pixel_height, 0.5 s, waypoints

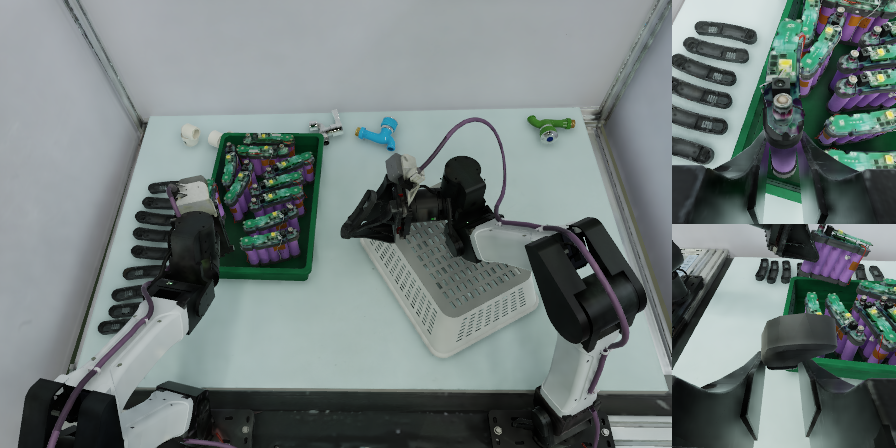R -7 764 490, -100 0 -8, -8 1 100, 26. L -283 806 521, -19 36 91, 98 -1 21, 21. Camera 963, -5 84 54, 100 6 0

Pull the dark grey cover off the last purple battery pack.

R356224199500500500474 L218245089499499501479
